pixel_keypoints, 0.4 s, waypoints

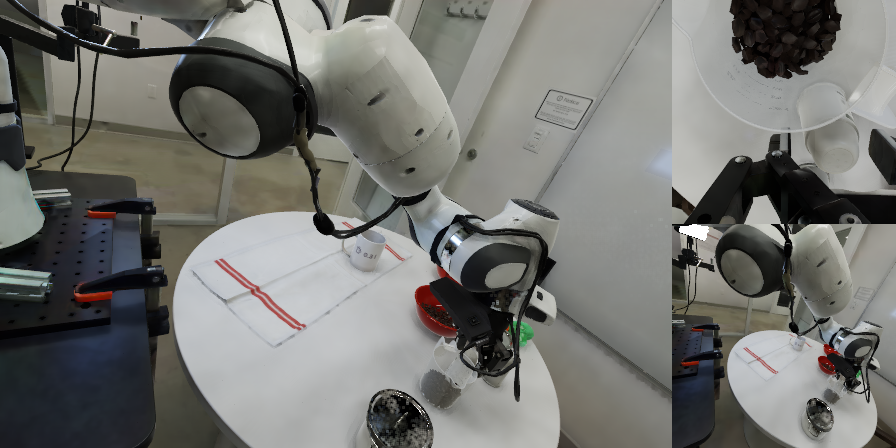R 265 272 663, -11 87 48, -26 -49 83, 61. Camera 494, 28 -86 -42

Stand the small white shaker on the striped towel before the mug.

R650636499642726503620680495
